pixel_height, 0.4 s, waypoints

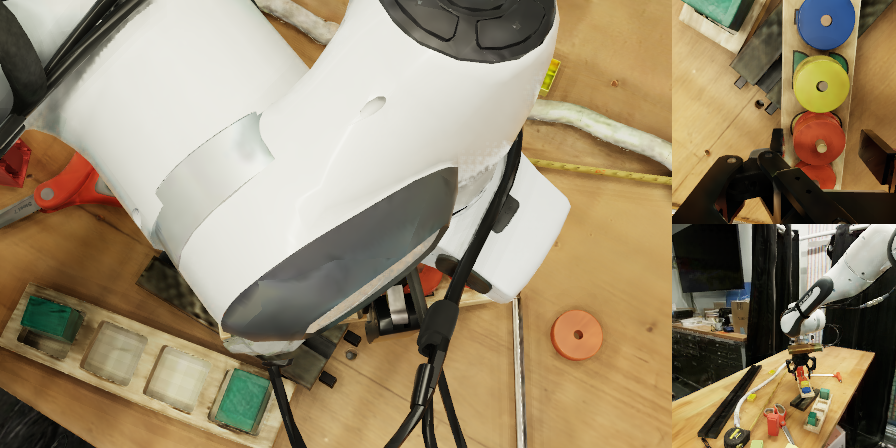R 20 628 140, -8 99 -9, -17 8 98, 54. Camera 677, 0 96 27, 100 0 0

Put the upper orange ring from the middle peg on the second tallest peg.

R366269048500501500469
